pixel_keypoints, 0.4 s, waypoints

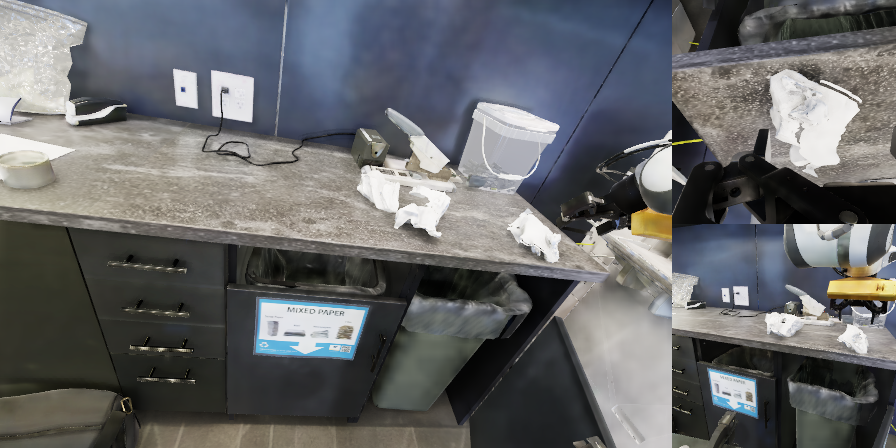R 522 9 675, -12 45 88, -98 -18 -5, 88. Camera 391, 18 -83 -53

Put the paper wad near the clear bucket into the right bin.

R757492615738535595691521600
